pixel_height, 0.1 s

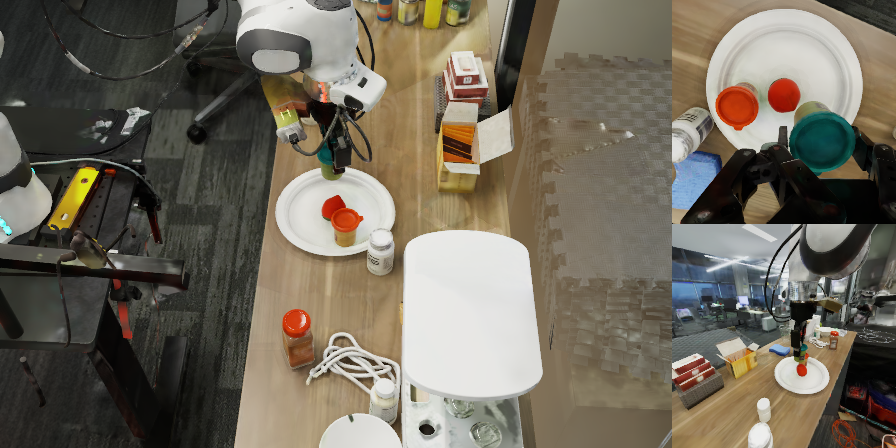R -5 1018 985, 2 100 3, -27 -2 96, 51. Camera 1147, 0 77 63, 100 0 0

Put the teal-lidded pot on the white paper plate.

R344156106497497502460
